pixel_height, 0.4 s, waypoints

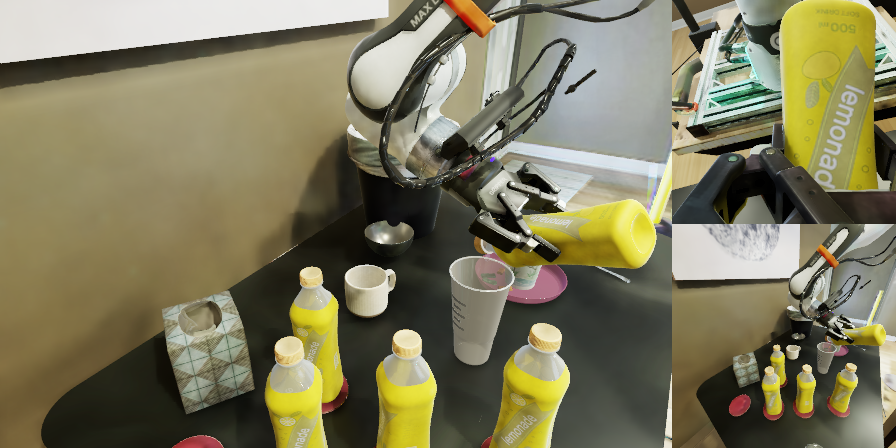R 273 280 473, 72 44 -54, -68 28 -68, 60. Camera 564, -2 46 89, 100 5 0

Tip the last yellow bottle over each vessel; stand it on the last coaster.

R564229305534500523460
